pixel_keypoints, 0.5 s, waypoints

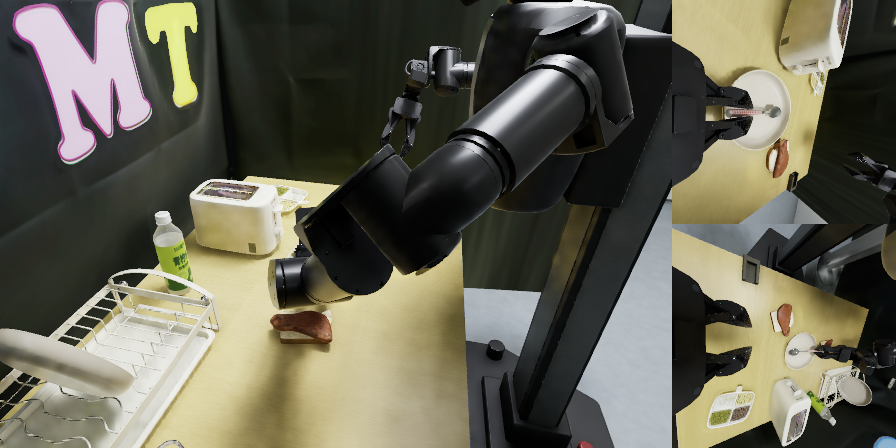R 167 -203 1194, -30 95 -3, -95 -30 3, 37. L -25 104 973, 11 3 99, 99 -7 -11, 13. Camera 662, 0 -85 -52

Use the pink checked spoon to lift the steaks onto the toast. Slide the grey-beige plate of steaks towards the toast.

R568340500564401500548394500 L482579507493570507486570506
